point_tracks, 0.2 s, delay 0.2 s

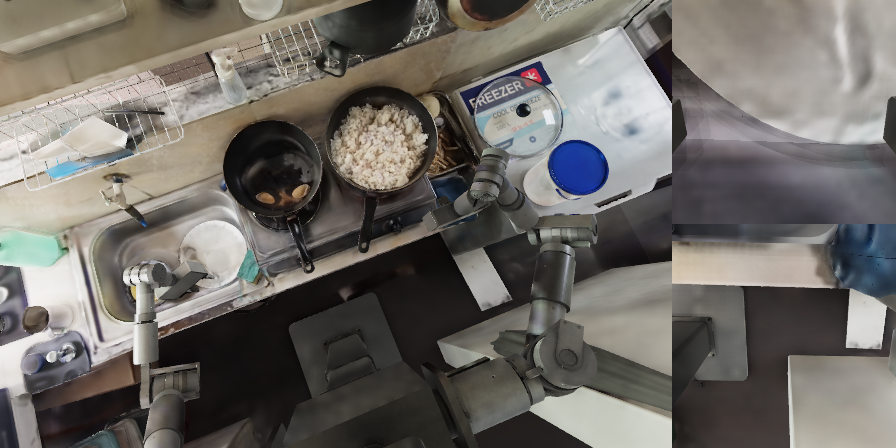R 311 -10 1054, -1 20 98, 93 -37 8, 80. L -477 214 1295, 32 22 92, 77 -63 -12, 70. Camera 1353, 0 -20 -98
0: (455.9, 211.3, 0.936)
1: (426.7, 227.0, 1.050)
2: (457.5, 214.5, 1.058)
10: (179.5, 280.8, 1.184)
11: (212.6, 275.7, 1.290)
12: (194.6, 290.9, 1.300)

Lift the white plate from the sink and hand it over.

0: (455.9, 211.2, 0.936)
1: (426.7, 227.0, 1.050)
2: (457.5, 214.5, 1.058)
10: (181.4, 280.4, 1.198)
11: (214.2, 275.0, 1.302)
12: (196.3, 290.2, 1.314)
